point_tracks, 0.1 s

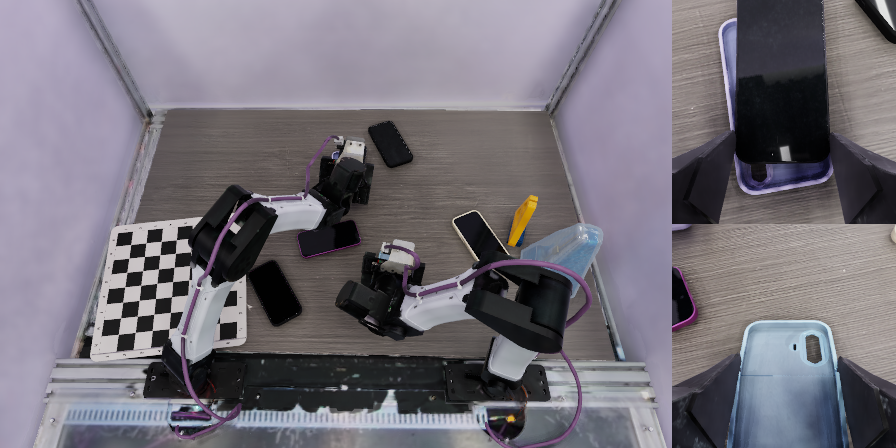R 129 93 997, 24 -65 72, 97 19 -14, 75. L 27 -105 1122, 15 -50 85, 98 17 -7, 71. Camera 956, -2 -50 -87
0: (385.3, 307.9, 0.910)
1: (372.8, 261.3, 1.003)
2: (414.8, 270.1, 0.990)
10: (339.9, 204.4, 1.020)
11: (364.7, 185.3, 1.118)
12: (328.9, 179.2, 1.125)

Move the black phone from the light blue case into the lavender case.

0: (386.6, 309.6, 0.917)
1: (384.9, 263.7, 1.005)
2: (408.9, 269.4, 0.996)
10: (342.2, 201.9, 1.014)
11: (361.5, 176.7, 1.108)
12: (331.3, 174.0, 1.112)
